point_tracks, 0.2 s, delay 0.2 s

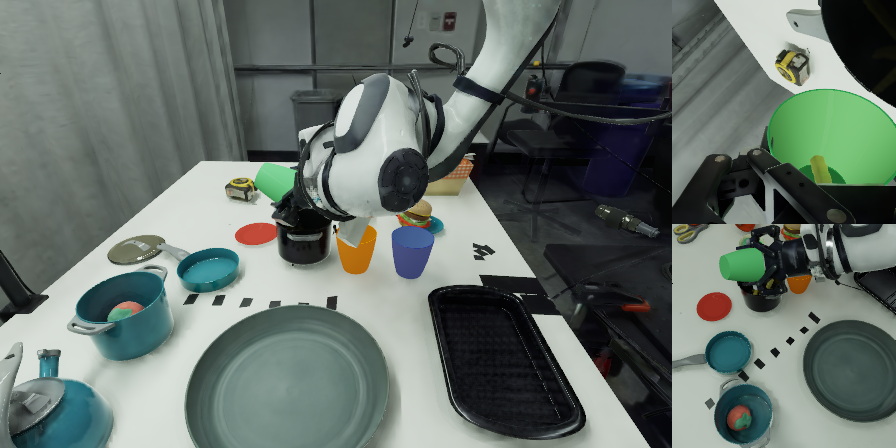R -98 -69 679, -51 -6 86, -43 88 -19, 75. Camera 420, -1 -87 -49
0: (313.5, 186.8, 0.576)
1: (296.2, 167.8, 0.688)
2: (273.7, 209.8, 0.670)

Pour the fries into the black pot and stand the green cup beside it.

0: (315.2, 185.4, 0.574)
1: (292.6, 175.1, 0.682)
2: (279.6, 199.7, 0.671)
